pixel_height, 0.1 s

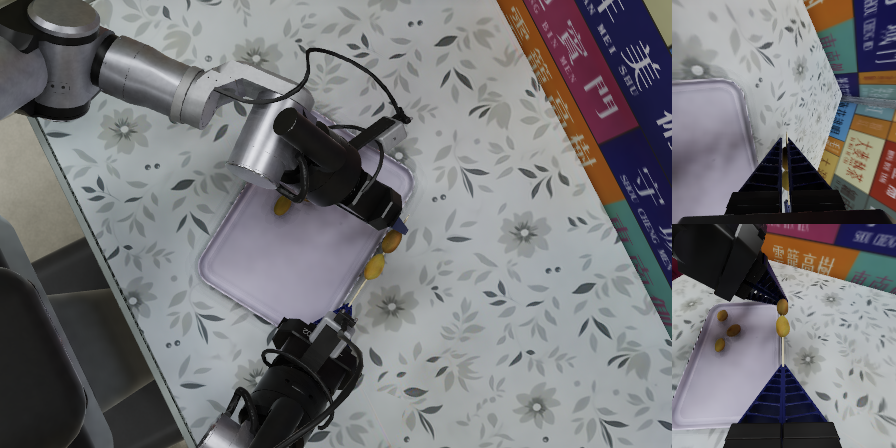R 22 1207 -61, 42 64 65, 83 1 -55, 2. L 98 1214 53, 62 71 -34, 59 -71 -39, 9. Camera 1307, 1 100 5, 100 -1 0

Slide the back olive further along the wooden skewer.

R345313094499500501498 L398229089500500500502
